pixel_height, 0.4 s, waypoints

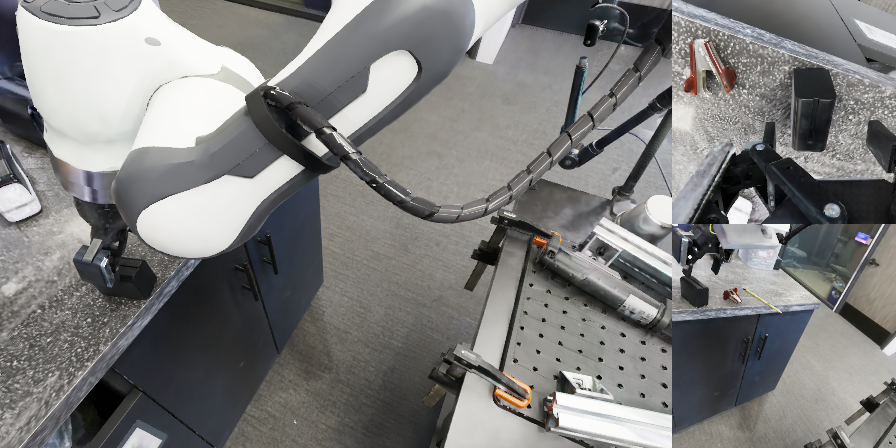R -277 435 295, -32 95 5, -11 1 -99, 68. Camera 535, 0 79 62, 100 0 0

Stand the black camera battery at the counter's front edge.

R129274042498502498501
